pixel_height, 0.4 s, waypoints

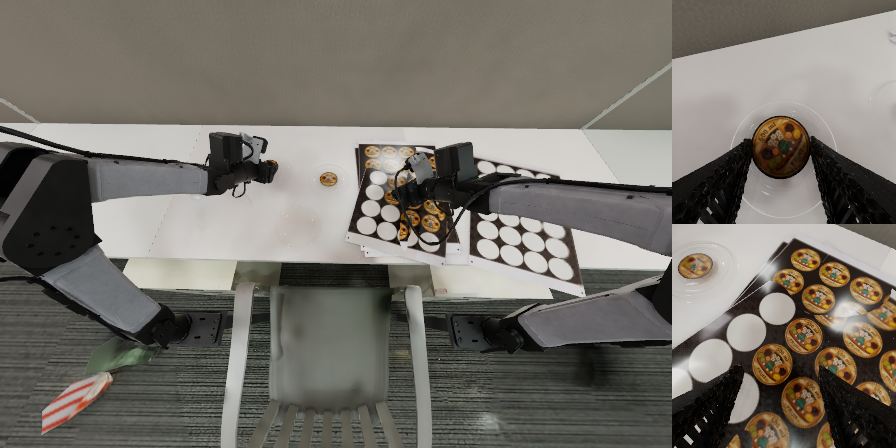R 218 501 344, -33 77 55, 86 0 52, 79. L -238 516 447, 23 65 72, 95 1 -31, 62. Camera 562, 0 91 40, 100 0 0

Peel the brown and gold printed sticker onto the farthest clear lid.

R404189061500500500501 L269170030499501500497
